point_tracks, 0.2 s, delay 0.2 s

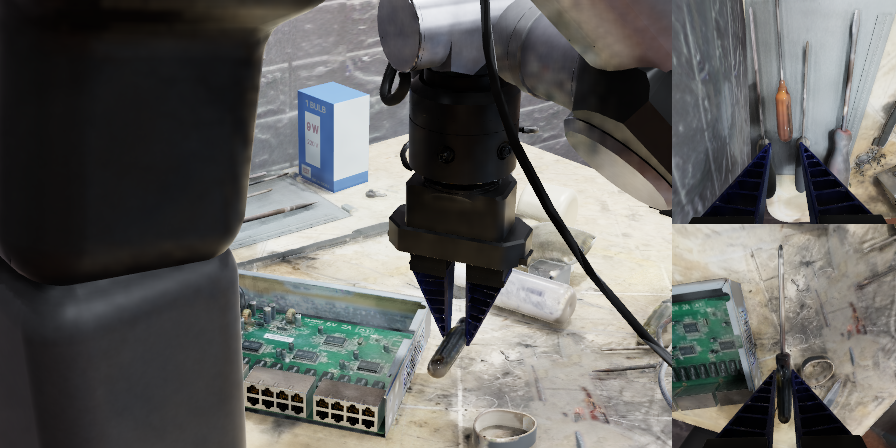R 109 95 910, 4 86 50, 92 17 -36, 19. L -188 -81 1286, 8 88 47, 63 33 -71, 33. Camera 544, 0 -91 -42
0: (461.0, 214.0, 0.849)
1: (438.0, 326.6, 0.917)
2: (479.6, 335.5, 0.903)
10: (171.9, 69.0, 1.229)
11: (197.7, 165.6, 1.267)
12: (175.5, 153.6, 1.305)

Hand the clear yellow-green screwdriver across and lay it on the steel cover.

0: (465.8, 204.4, 0.846)
1: (448.9, 317.0, 0.914)
2: (470.4, 322.3, 0.907)
10: (174.1, 62.4, 1.215)
11: (202.9, 160.0, 1.251)
12: (180.6, 149.8, 1.288)
